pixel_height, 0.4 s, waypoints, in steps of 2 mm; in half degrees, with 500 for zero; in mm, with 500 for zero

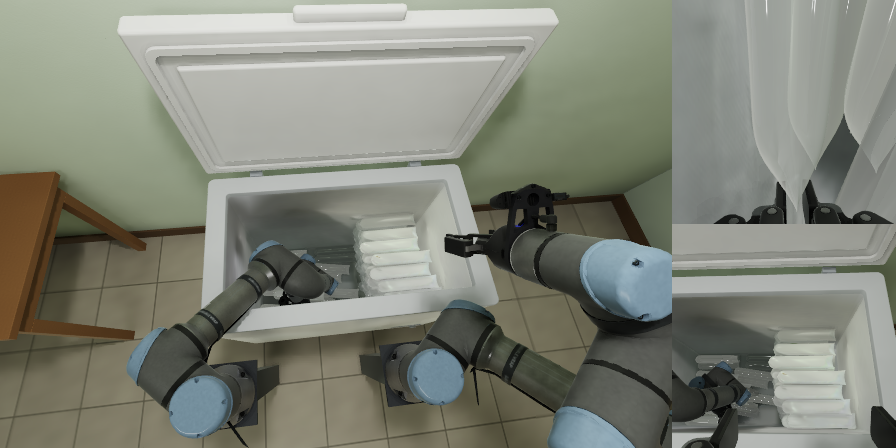R 292 561 213, -9 87 48, 99 3 12, 88. L -41 1604 177, 36 84 -41, -9 47 88, 15. Camera 1688, 5 92 39, 100 -5 0

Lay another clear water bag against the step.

L311313056500500500499
